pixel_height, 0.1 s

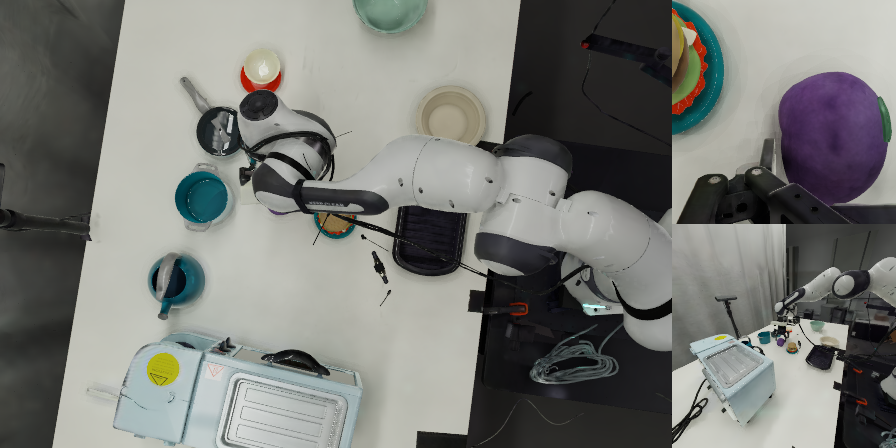R -116 1349 155, 2 94 -34, -100 0 -6, 82. Camera 1378, 1 100 6, 100 -1 0

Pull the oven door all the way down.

R278190048499500499499
